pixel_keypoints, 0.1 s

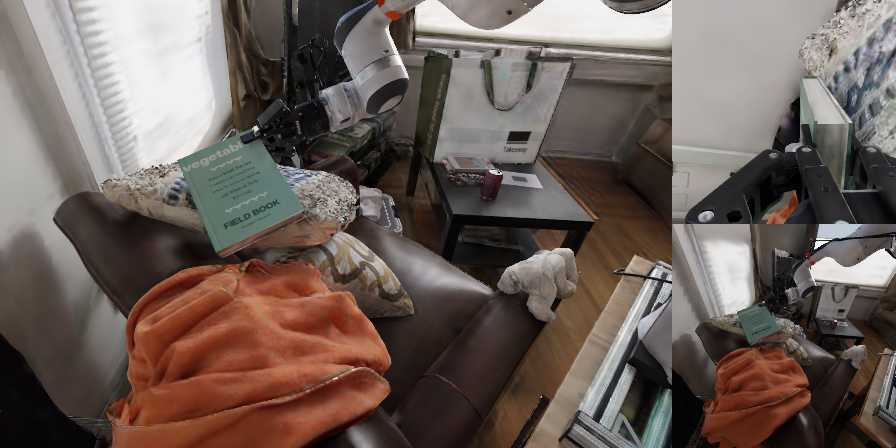R -173 -160 744, -89 40 -22, 6 57 82, 24. Camera 798, 4 -81 -59

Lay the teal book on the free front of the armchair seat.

R488309467431333484434346457
